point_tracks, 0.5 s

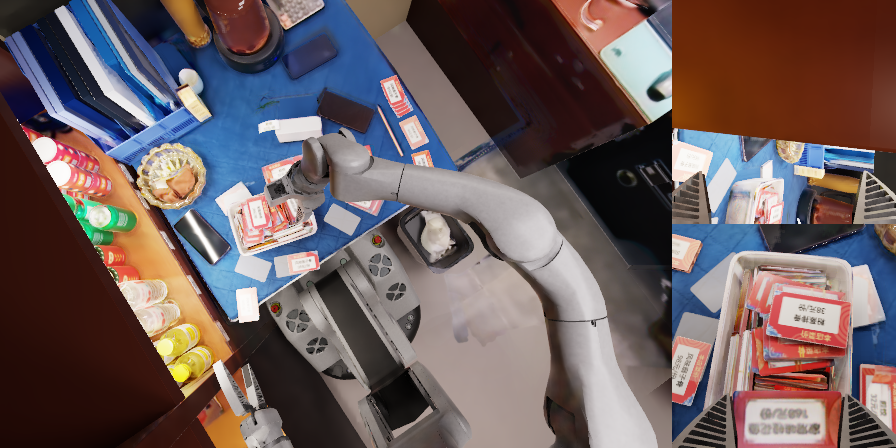R -114 -51 959, -30 22 93, -41 -91 9, 85. L -231 324 832, -52 -72 45, -23 -40 -89, 119. Camera 1080, 0 -9 -100
0: (301.9, 190.4, 0.848)
1: (300.0, 223.0, 0.954)
2: (283.9, 186.2, 0.963)
10: (255.9, 419.4, 0.777)
11: (217.8, 366.3, 0.770)
12: (247.2, 369.4, 0.894)

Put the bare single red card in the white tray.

0: (267.5, 204.2, 0.870)
1: (265.4, 233.5, 0.976)
2: (255.7, 196.4, 0.986)
